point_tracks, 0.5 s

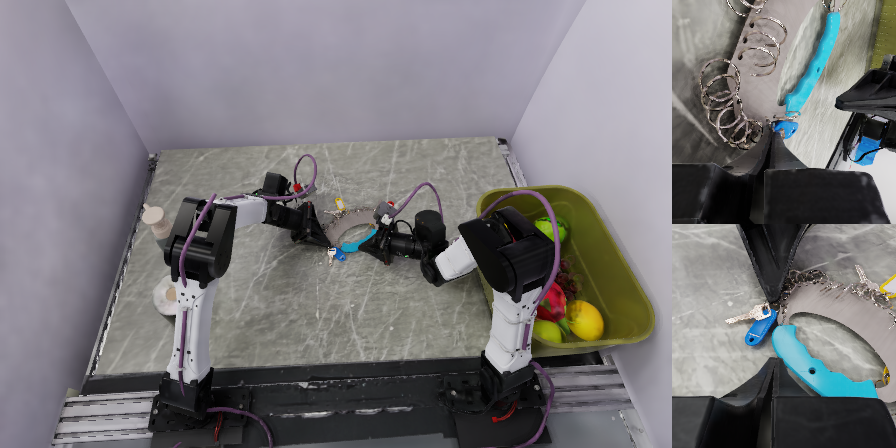R 68 57 968, -90 -14 42, 37 -76 54, 0. L -26 47 1014, 85 25 46, 53 -35 -77, 2. Camera 881, -2 -57 -82
0: (408.3, 254.6, 0.918)
1: (361.3, 249.4, 0.963)
2: (363.8, 243.3, 0.974)
10: (285.5, 230.7, 0.958)
11: (328.3, 240.3, 1.006)
12: (324.2, 242.8, 1.022)

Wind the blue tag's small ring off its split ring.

0: (408.3, 254.7, 0.917)
1: (361.2, 249.7, 0.961)
2: (363.8, 243.5, 0.972)
10: (285.5, 230.7, 0.967)
11: (325.5, 239.9, 1.027)
12: (321.2, 242.0, 1.042)
